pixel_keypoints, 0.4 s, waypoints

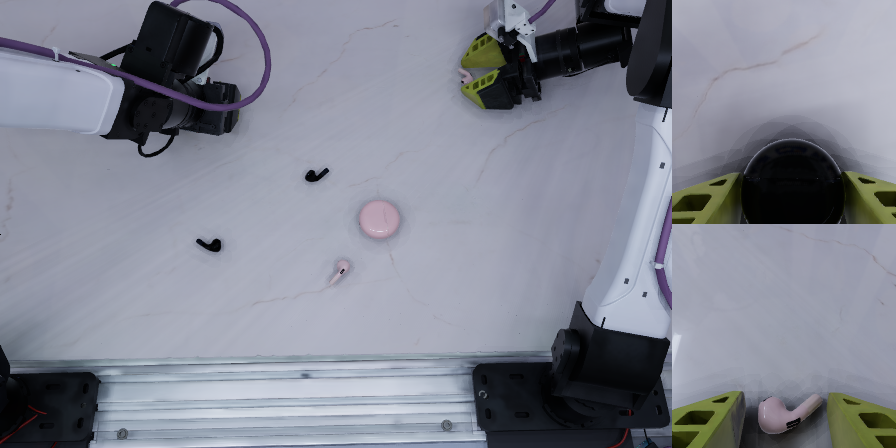R 181 -202 849, -88 14 46, 7 -91 42, 43. L -174 -162 827, 11 -20 97, 98 17 -8, 50. Camera 706, 0 -41 -91

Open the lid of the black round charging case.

R717218401630312429622253422 L338320500381321502361317498
